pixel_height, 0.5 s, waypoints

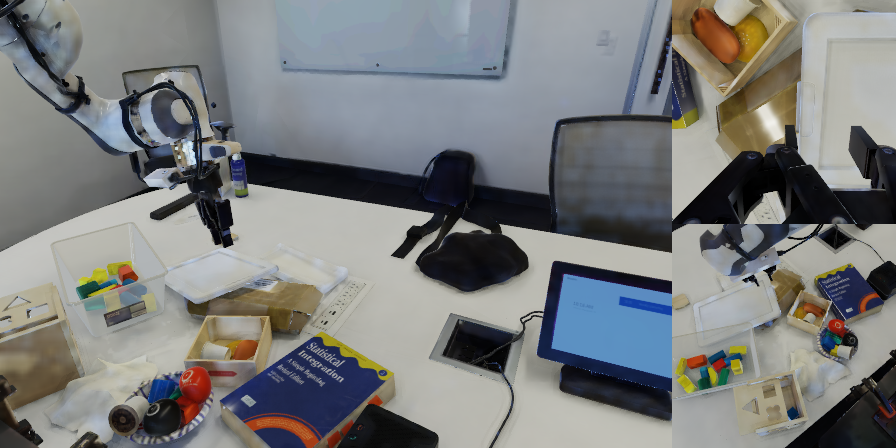R -257 446 845, 18 96 -20, -59 27 76, 44. Camera 631, -1 44 90, 100 3 0

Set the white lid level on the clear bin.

R233262133501499503499
